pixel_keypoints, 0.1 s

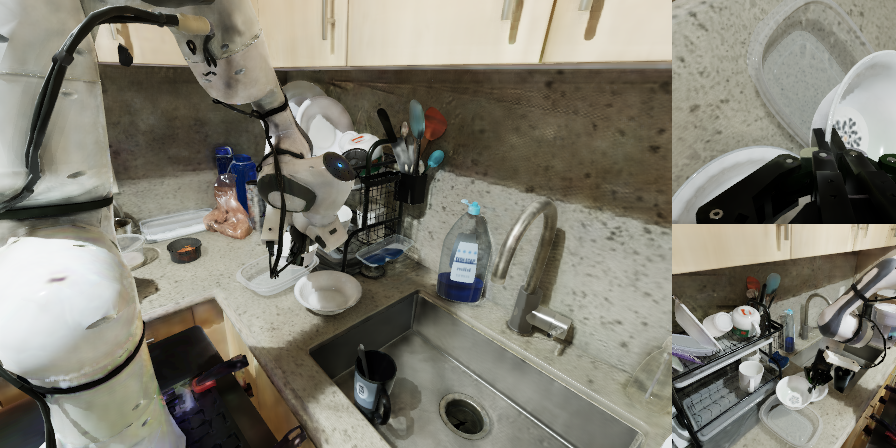R -118 90 849, -37 58 73, 0 -78 62, 5. Camera 562, 2 -91 -41

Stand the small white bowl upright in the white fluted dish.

R502532435481575439481566434
